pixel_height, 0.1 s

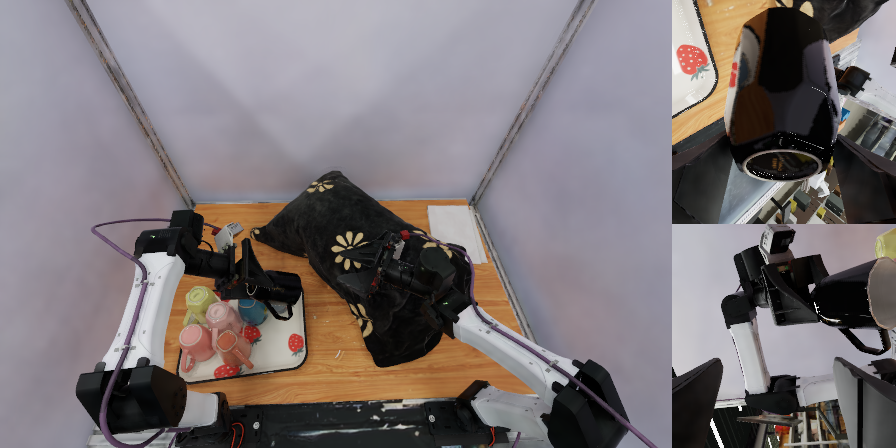R 25 575 334, -91 1 42, -7 98 -18, 81. L -174 633 308, 73 66 18, 67 -74 5, 72. Camera 891, 1 79 62, 100 -1 0

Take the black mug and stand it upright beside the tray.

R345265316500500500499 L266270303505484466459
